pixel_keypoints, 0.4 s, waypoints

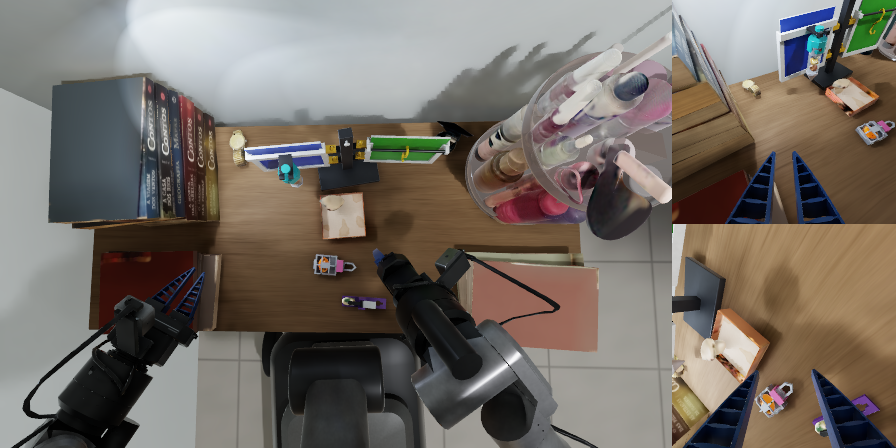R 93 77 622, -21 -35 91, 54 74 41, 53. L -247 94 559, 39 -75 54, 91 42 -8, 16. Camera 700, -5 -7 -100

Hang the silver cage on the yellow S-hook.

R533581519508531541513588507 L312676500370587500350572500
